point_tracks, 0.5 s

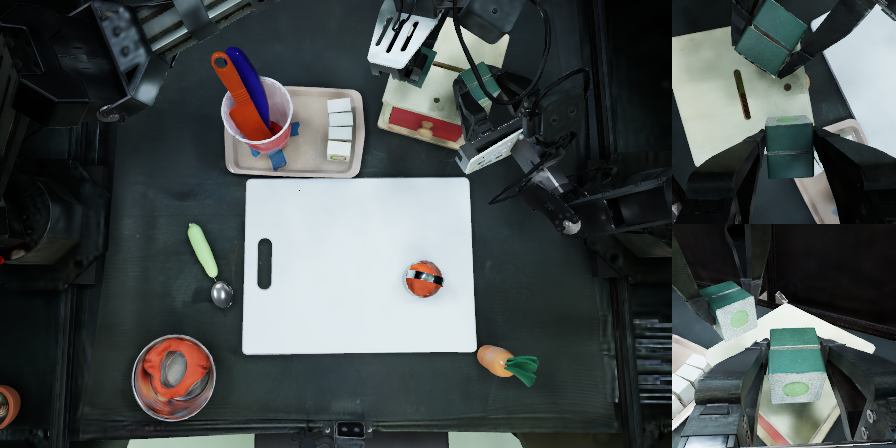R 180 -187 581, -46 -84 28, 89 -46 6, 37. L 107 -206 571, 32 30 90, -44 89 -15, 36. Camera 713, 0 -14 -99
0: (527.6, 153.7, 0.547)
1: (455.1, 89.8, 0.579)
2: (493.3, 70.3, 0.583)
10: (402.4, -9.9, 0.463)
11: (410.9, 81.3, 0.567)
12: (428.9, 44.5, 0.575)

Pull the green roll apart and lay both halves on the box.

0: (527.7, 153.5, 0.548)
1: (462.1, 85.6, 0.579)
2: (489.0, 72.2, 0.582)
10: (405.6, -3.8, 0.472)
11: (415.0, 79.7, 0.577)
12: (427.4, 53.8, 0.583)
